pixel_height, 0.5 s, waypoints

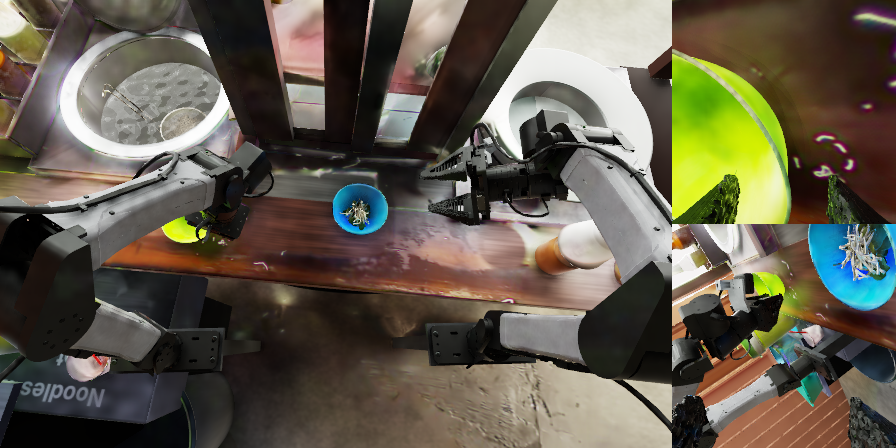R 178 533 246, -90 44 6, 36 80 -48, 72. L -238 678 234, -38 92 7, 89 38 -25, 45. Camera 730, 2 94 33, 100 -2 0

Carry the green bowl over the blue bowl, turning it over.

R432192198500500500499 L215224043502501500501
